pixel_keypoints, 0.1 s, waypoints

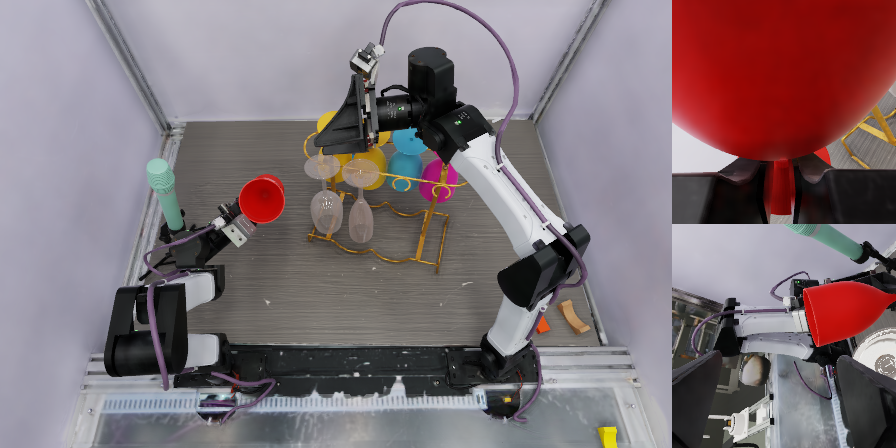R -17 -139 691, -99 9 8, 8 -3 100, 86. L -149 -66 871, 76 -64 6, 62 75 23, 10. Camera 965, -2 -50 -87

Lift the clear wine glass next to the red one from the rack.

R573370495497379500505380504 L396505537437454544431444548
